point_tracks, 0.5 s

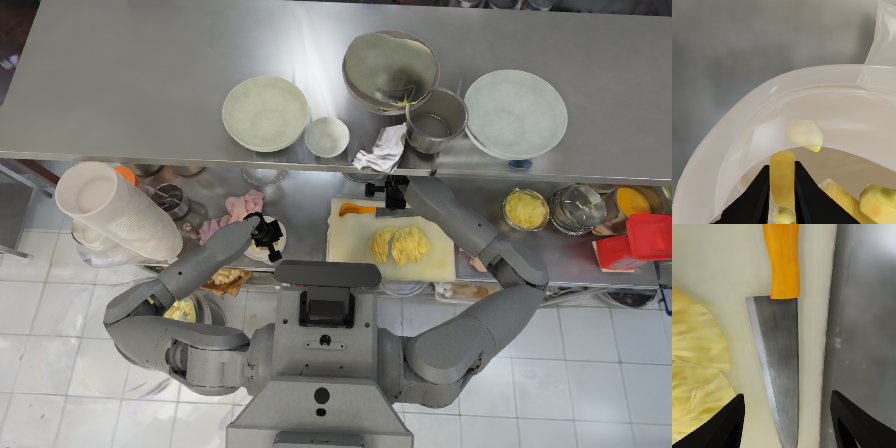R 200 -80 1377, -3 32 95, 6 -94 33, 53. L -232 55 1439, 13 25 96, -91 40 2, 15. Camera 1409, 1 -32 -95
0: (398.2, 187.7, 1.263)
1: (391.9, 211.1, 1.365)
2: (392.0, 192.3, 1.388)
10: (263.9, 231.3, 1.324)
11: (269.5, 240.5, 1.440)
12: (278.1, 236.7, 1.439)

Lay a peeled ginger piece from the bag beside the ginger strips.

0: (398.2, 187.7, 1.263)
1: (391.9, 211.3, 1.364)
2: (392.1, 192.0, 1.389)
10: (259.8, 225.5, 1.247)
11: (268.0, 234.8, 1.363)
12: (273.2, 232.6, 1.362)
